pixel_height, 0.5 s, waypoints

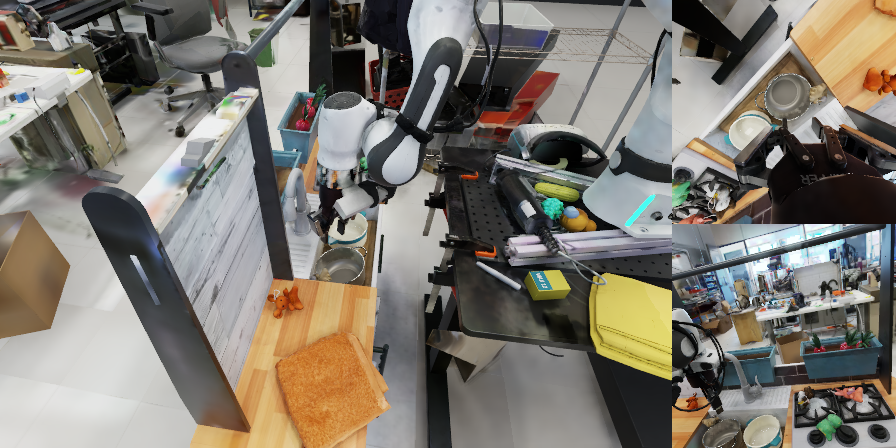R -2 650 663, -5 100 -1, -77 -5 -63, 49. Camera 826, 1 68 73, 100 -1 0

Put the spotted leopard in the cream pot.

R332250170490576511501
